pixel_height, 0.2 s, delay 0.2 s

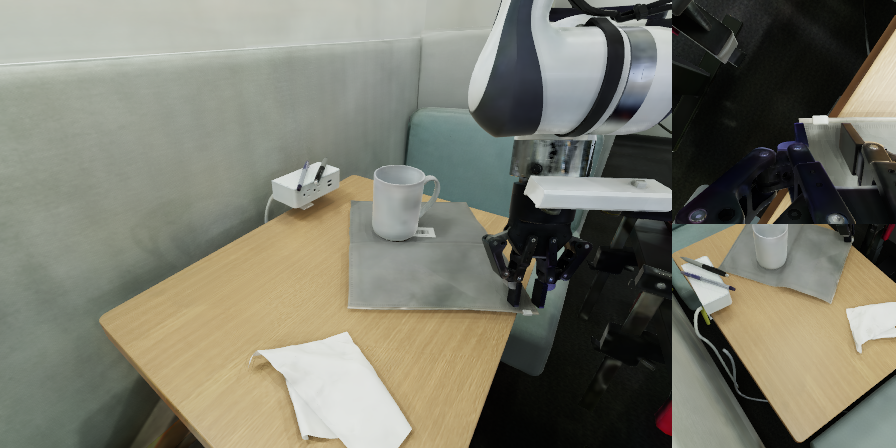R 270 332 341, -2 95 -31, -100 0 5, 30. Camera 353, 0 52 85, 100 0 0

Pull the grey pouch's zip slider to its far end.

R533296033500500500499
